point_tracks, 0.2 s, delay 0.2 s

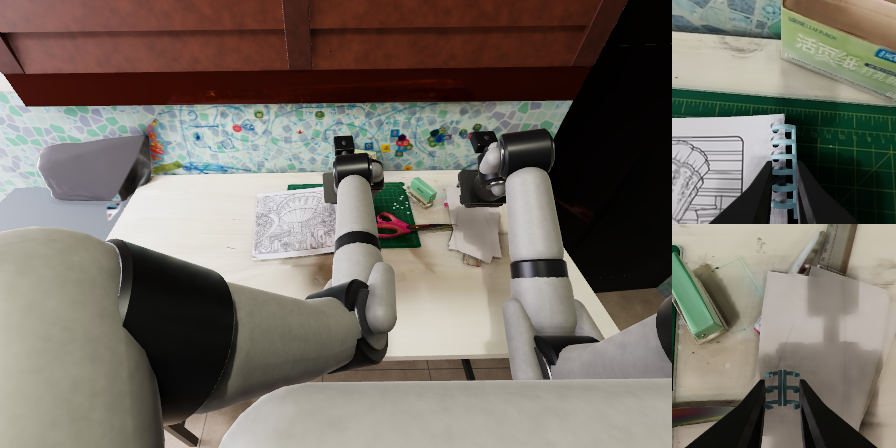R 285 -55 708, 0 17 99, 100 -1 0, 22. L 17 -77 800, -7 4 100, 99 -8 7, 15. Base. Camera 542, -1 -70 -71
0: (496.2, 181.3, 0.590)
1: (459.9, 198.2, 0.708)
2: (479.3, 198.0, 0.708)
10: (348.6, 183.9, 0.681)
11: (350.4, 191.5, 0.802)
12: (336.1, 192.5, 0.799)
base: (0.000, 0.000, 0.000)

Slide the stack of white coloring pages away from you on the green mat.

0: (496.3, 181.3, 0.590)
1: (461.1, 198.2, 0.708)
2: (478.3, 198.0, 0.708)
10: (349.0, 181.1, 0.688)
11: (351.8, 189.1, 0.808)
12: (339.8, 189.4, 0.807)
